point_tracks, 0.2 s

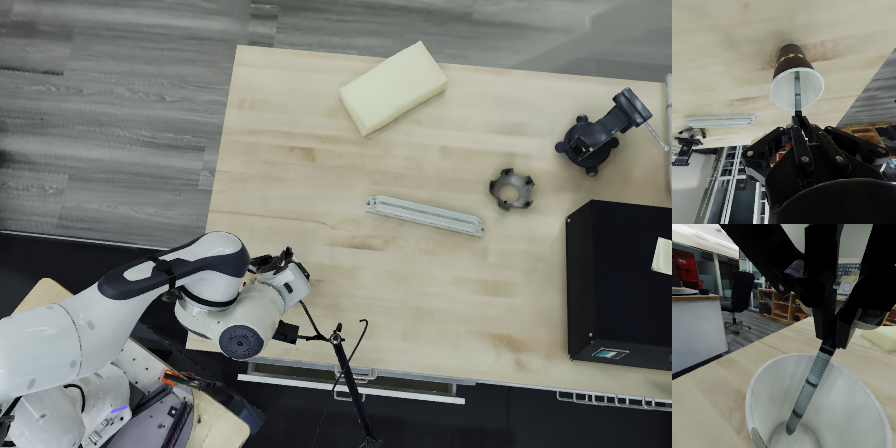R -108 74 1233, 13 -34 93, -97 -25 5, 13. Camera 1355, 0 -26 -96
0: (273.2, 281.9, 1.121)
1: (293.5, 259.7, 1.232)
2: (279.1, 255.9, 1.234)

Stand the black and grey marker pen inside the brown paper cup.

0: (273.9, 284.1, 1.133)
1: (292.5, 262.5, 1.245)
2: (283.7, 260.1, 1.246)
